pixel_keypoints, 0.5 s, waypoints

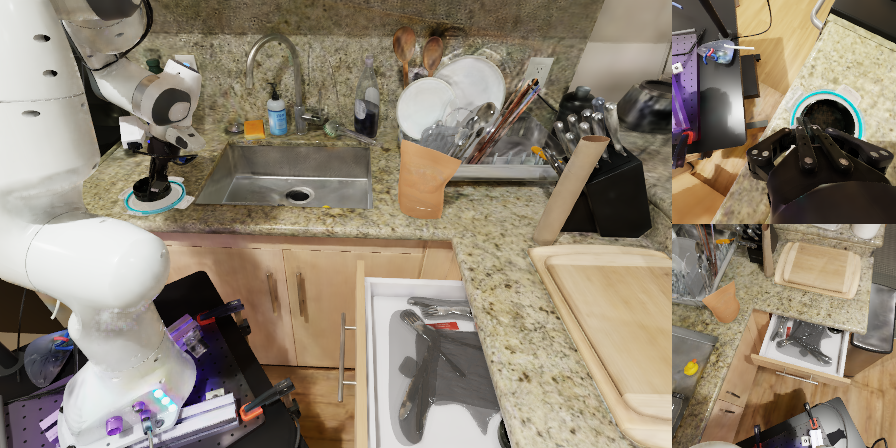R -489 -83 960, -43 80 41, -44 -59 68, 8. Camera 764, 0 -77 -64

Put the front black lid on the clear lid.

R330390507320453509319448504
